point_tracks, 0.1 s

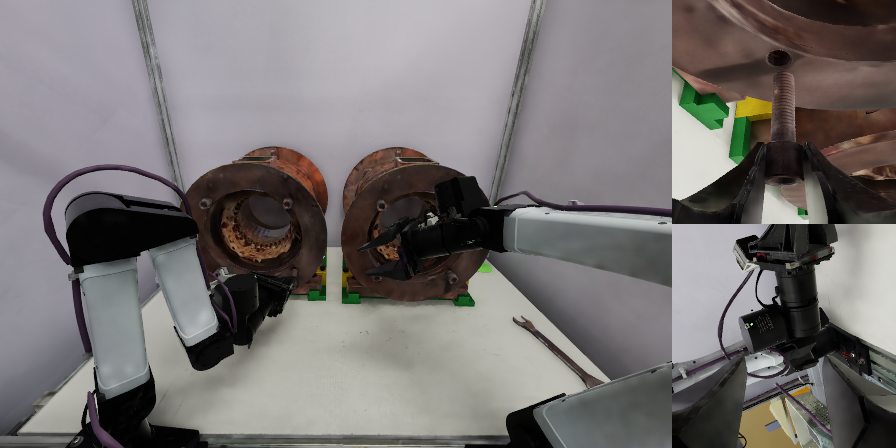R 65 68 534, -79 24 57, 35 93 10, 45. L -118 147 674, 14 -32 94, 31 -88 -35, 22. Camera 500, 0 -93 -37
0: (429.5, 247.4, 0.465)
1: (363.7, 243.6, 0.531)
2: (374.9, 273.9, 0.537)
10: (270.8, 314.2, 0.562)
11: (290.4, 276.7, 0.667)
12: (286.2, 290.3, 0.682)

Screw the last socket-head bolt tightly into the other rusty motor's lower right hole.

0: (429.5, 247.4, 0.465)
1: (363.7, 243.8, 0.531)
2: (374.9, 273.7, 0.537)
10: (270.2, 315.2, 0.563)
11: (288.5, 281.6, 0.673)
12: (286.3, 288.1, 0.679)
